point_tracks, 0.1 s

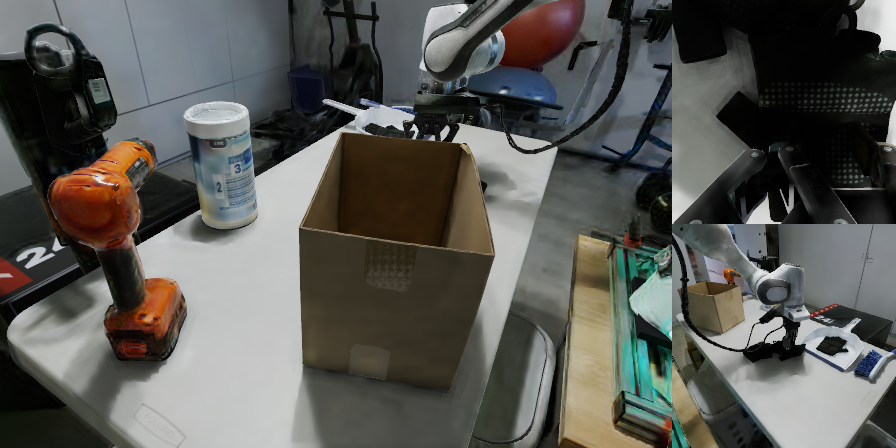R 232 -173 1015, -1 84 54, -100 -5 5, 42. Camera 434, 3 -83 -56
0: (432.8, 110.6, 0.950)
1: (438.0, 157.4, 1.014)
2: (413.8, 156.4, 1.017)

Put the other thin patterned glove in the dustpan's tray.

0: (432.4, 115.9, 0.956)
1: (436.5, 161.8, 1.021)
2: (413.0, 160.6, 1.024)
